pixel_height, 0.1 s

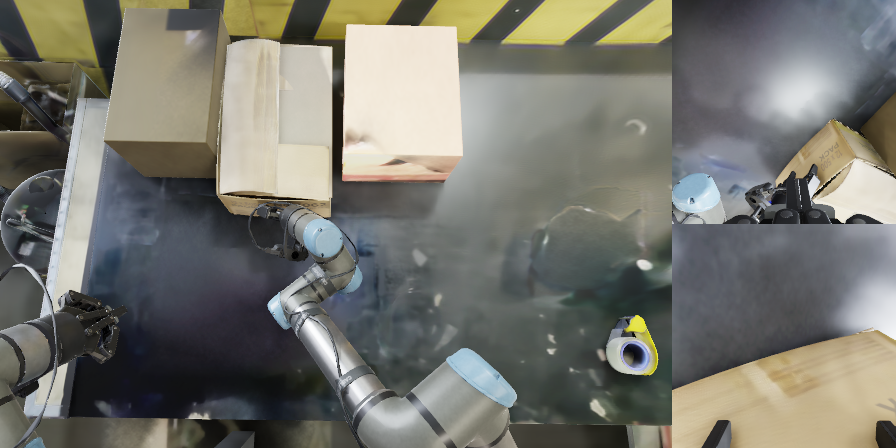R -147 1171 340, -44 79 42, -87 -50 3, 87. L -375 801 45, 22 92 34, -57 -16 80, 0. Camera 1253, 1 97 25, 100 -1 0

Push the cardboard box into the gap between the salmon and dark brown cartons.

R279192101501501500501 L118313453500500500499
